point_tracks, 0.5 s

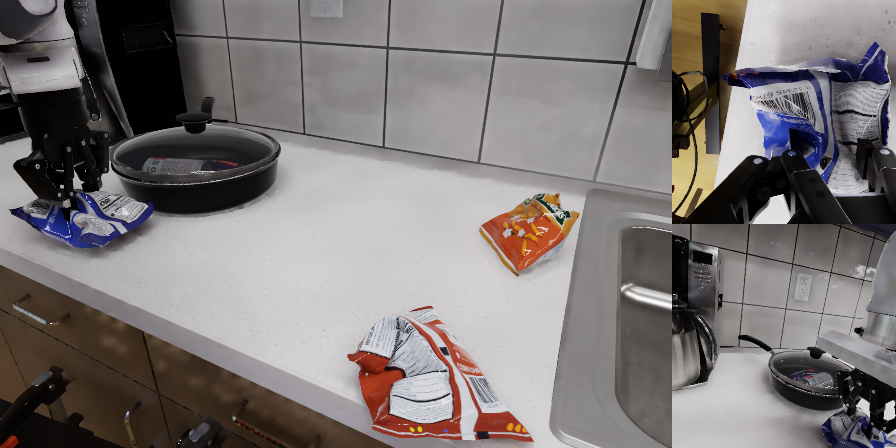R -347 -23 632, 0 88 47, 24 -46 85, 39. Camera 323, -1 -88 -47
0: (57.9, 121.3, 0.575)
1: (67.4, 217.1, 0.607)
2: (97.9, 198.7, 0.657)

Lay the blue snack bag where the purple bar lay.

0: (60.1, 122.4, 0.578)
1: (69.6, 217.6, 0.610)
2: (99.3, 199.5, 0.660)
